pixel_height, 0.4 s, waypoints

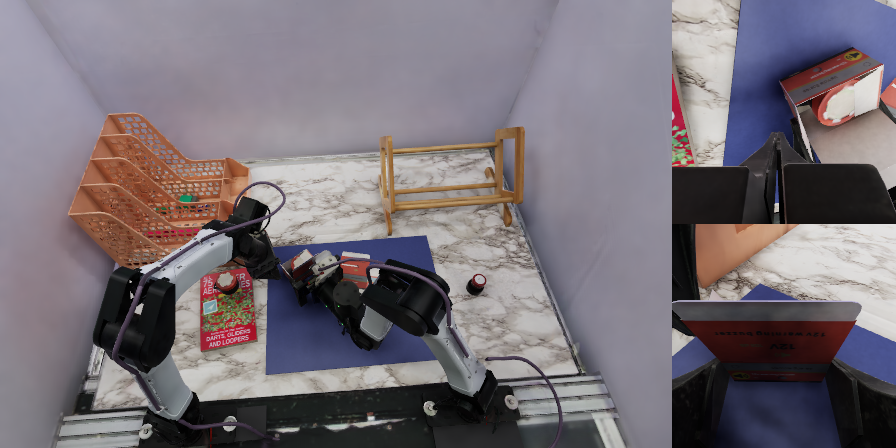R -92 899 461, -64 6 77, 77 1 64, 81. L -166 873 448, 24 93 28, 88 -32 34, 0. Camera 934, -1 83 56, 100 2 0

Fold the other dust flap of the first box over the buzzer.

R305274033498498499488 L289260079503500500500
